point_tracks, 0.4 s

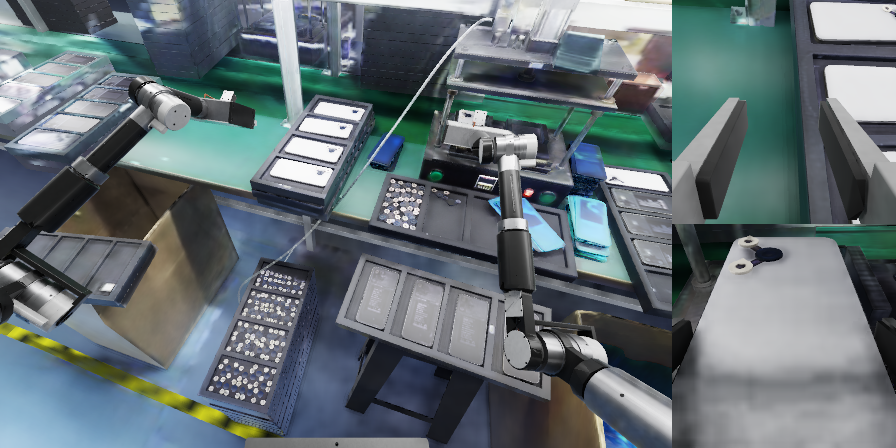R 366 -256 868, 27 -40 87, 95 24 -19, 74. L -229 -263 820, 33 -13 93, 93 21 -30, 30. Base. Head 0 50. Camera 652, 0 -65 -76
0: (475.9, 136.6, 0.763)
1: (453.3, 126.4, 0.877)
2: (489.3, 132.6, 0.859)
10: (214.6, 112.5, 0.708)
11: (255.0, 122.7, 0.812)
12: (238.6, 120.5, 0.827)
base: (0.000, 0.000, 0.000)
head: (0.000, 0.873)

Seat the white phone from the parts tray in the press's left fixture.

0: (476.0, 136.3, 0.765)
1: (461.4, 127.4, 0.875)
2: (481.5, 130.9, 0.864)
10: (214.7, 112.5, 0.708)
11: (254.8, 122.6, 0.813)
12: (239.0, 120.5, 0.827)
head: (0.000, 0.871)
